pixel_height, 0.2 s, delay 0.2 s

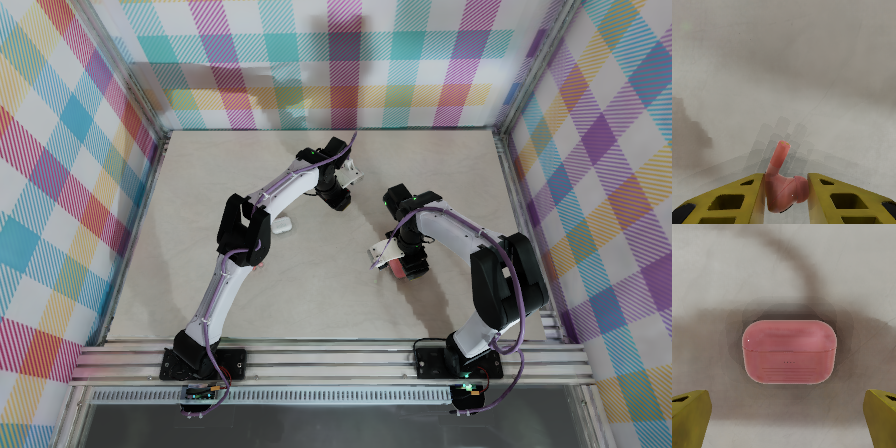R 166 883 401, 0 100 -1, -36 1 93, 75. L -2 909 600, 27 95 17, 66 -5 -75, 20. Camera 942, -1 87 50, 100 1 0

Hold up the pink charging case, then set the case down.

R404259059500500500501 L320210051498551500497
